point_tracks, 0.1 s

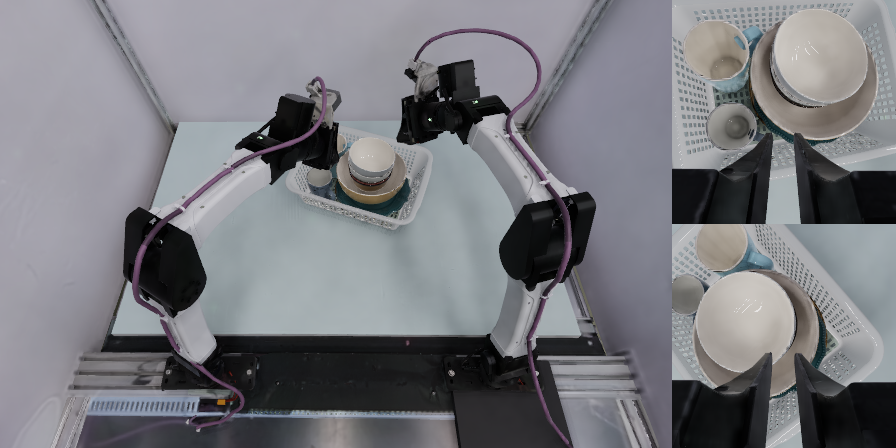R 161 -211 848, -46 -20 86, 86 -35 37, 19. L -10 -159 832, 49 -28 82, 85 34 -40, 19. Camera 856, -2 -51 -86
0: (440.4, 134.1, 0.744)
1: (397.6, 137.0, 0.840)
2: (410.8, 132.6, 0.855)
10: (302.3, 162.4, 0.733)
11: (339.1, 157.5, 0.824)
12: (324.7, 153.0, 0.840)

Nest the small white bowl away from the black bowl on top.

0: (446.0, 138.1, 0.727)
1: (401.3, 141.4, 0.823)
2: (414.6, 137.0, 0.838)
10: (302.3, 162.3, 0.733)
11: (339.2, 157.5, 0.824)
12: (324.7, 153.0, 0.840)
